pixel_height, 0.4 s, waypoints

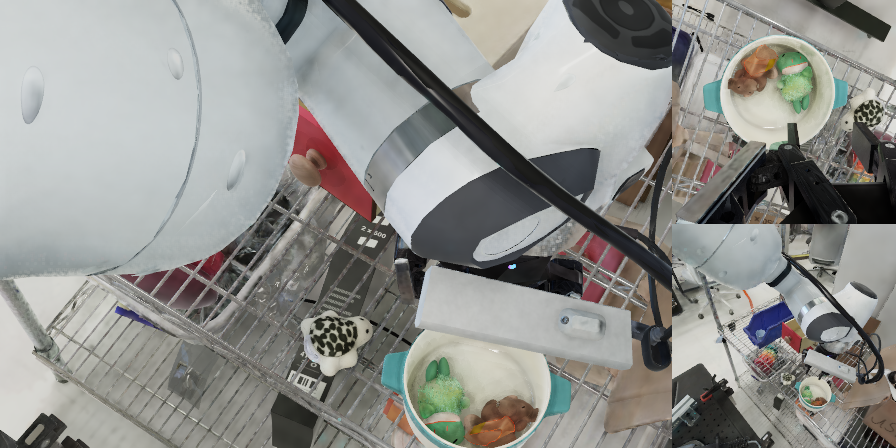R 98 769 340, -15 99 -5, -98 -14 14, 47. Camera 910, 0 88 48, 100 0 0

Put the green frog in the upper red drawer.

R471322129498500499501
